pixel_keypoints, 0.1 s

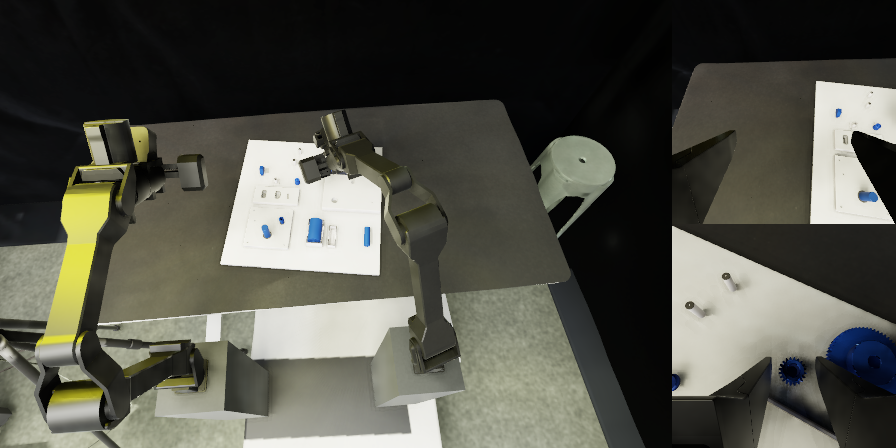R -14 -164 1026, -23 -10 97, 92 -35 18, 32. L -328 -111 739, -4 -35 93, 100 -5 3, 86. Camera 865, 0 -47 -88

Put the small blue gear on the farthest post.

R506405500487413501503406500 L305438500
